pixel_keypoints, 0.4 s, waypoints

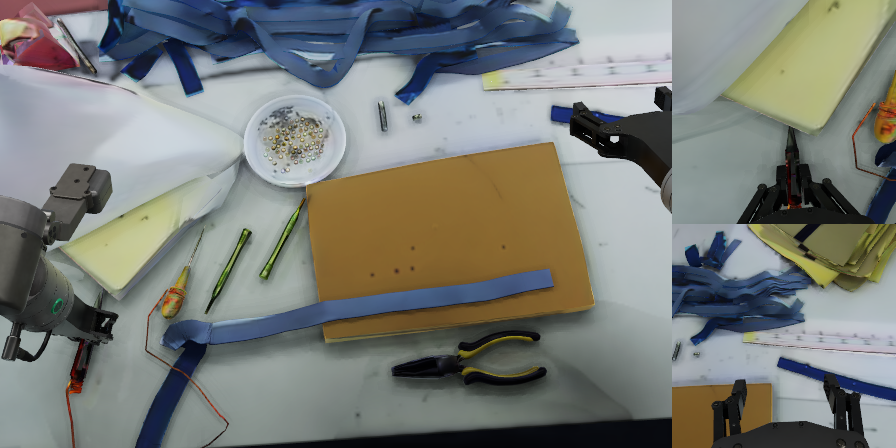R 265 -109 775, -13 -54 83, 98 -18 4, 72. L -256 112 856, 0 34 94, 99 15 -5, 13. Camera 856, 0 -34 -94

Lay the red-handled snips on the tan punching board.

L209623483258670485237664485
